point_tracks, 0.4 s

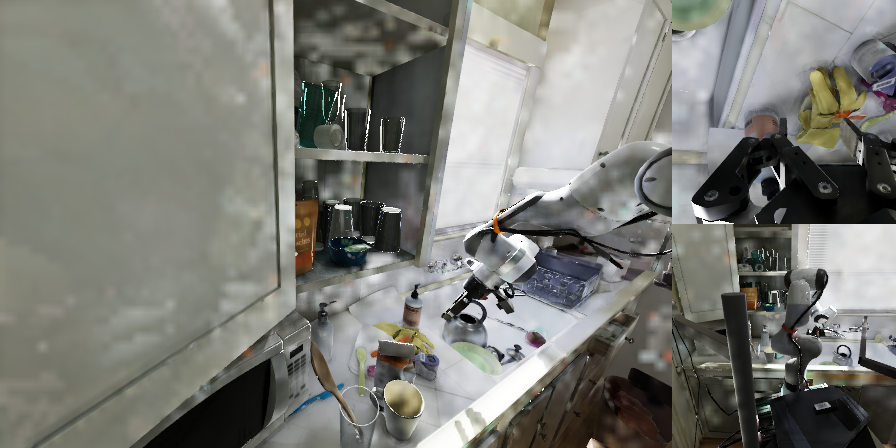R 392 317 820, -52 78 35, -57 -2 -82, 57. Camera 827, 4 -96 -27
0: (473.0, 291.3, 0.779)
1: (450.1, 311.6, 0.852)
2: (446.2, 318.2, 0.788)

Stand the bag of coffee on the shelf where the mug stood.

0: (471.7, 307.9, 0.651)
1: (435.9, 321.5, 0.732)
2: (435.6, 335.4, 0.662)
